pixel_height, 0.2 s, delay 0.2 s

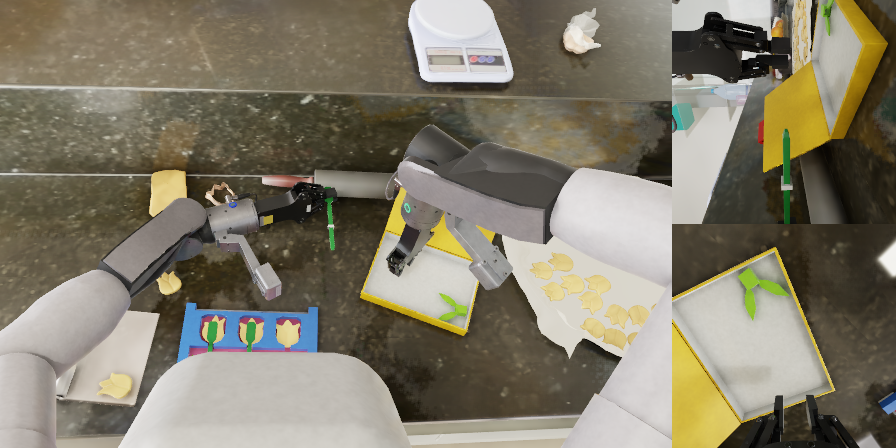R 178 757 451, -1 100 2, -70 1 -71, 21. L 61 760 584, 93 0 36, 0 100 0, 2. Camera 846, 7 82 57, 100 -9 0

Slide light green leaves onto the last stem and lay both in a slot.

R436281079498462499501 L332195085500500500498
